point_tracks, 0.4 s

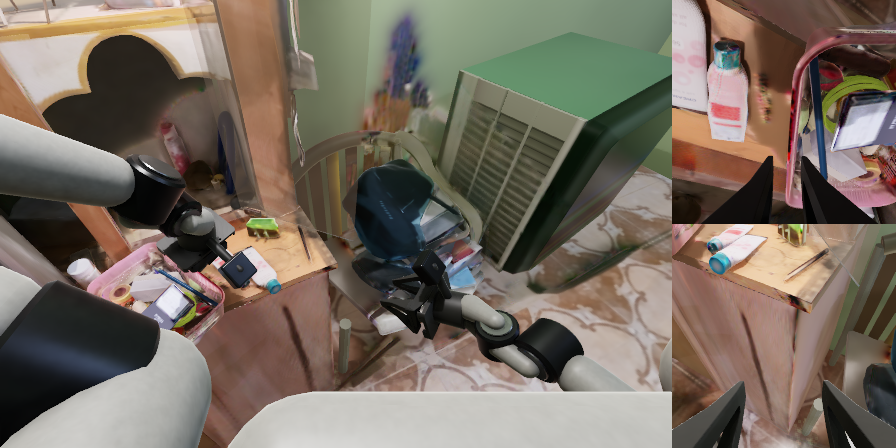R 105 129 614, -77 -8 63, 54 -61 58, 49. L -239 70 593, -24 56 79, -57 58 -58, 17. Base. Camera 578, -1 -69 -72
0: (457.6, 309.2, 0.538)
1: (384.2, 307.8, 0.594)
2: (400.5, 280.5, 0.634)
10: (195.3, 225.6, 0.498)
11: (193.6, 270.0, 0.582)
12: (210.3, 256.4, 0.604)
base: (0.000, 0.000, 0.000)

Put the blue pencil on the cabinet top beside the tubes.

0: (457.5, 309.2, 0.538)
1: (384.1, 307.8, 0.594)
2: (400.6, 280.3, 0.634)
10: (174.5, 229.1, 0.496)
11: (170.7, 270.9, 0.580)
12: (186.7, 256.1, 0.602)
